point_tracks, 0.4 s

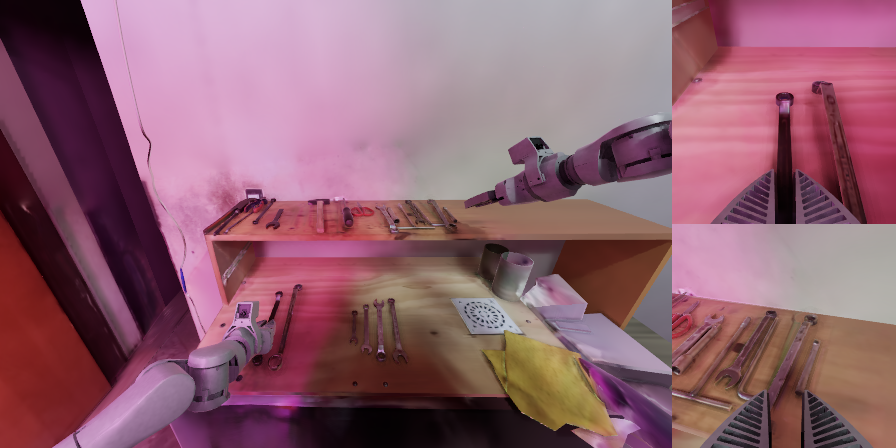R 386 -57 687, -21 17 96, 97 -11 23, 27. L -207 304 752, 2 15 99, 100 -1 -2, 14. Base. Camera 611, -1 -91 -41
0: (513.0, 190.5, 0.571)
1: (467.1, 204.2, 0.682)
2: (481.4, 202.7, 0.692)
10: (254.2, 335.6, 0.633)
11: (273.5, 323.8, 0.751)
12: (262.5, 323.8, 0.752)
base: (0.000, 0.000, 0.000)

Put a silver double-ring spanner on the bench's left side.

0: (513.0, 190.6, 0.571)
1: (467.1, 204.3, 0.682)
2: (481.4, 202.7, 0.692)
10: (253.9, 335.7, 0.634)
11: (275.6, 323.9, 0.752)
12: (259.7, 323.9, 0.753)
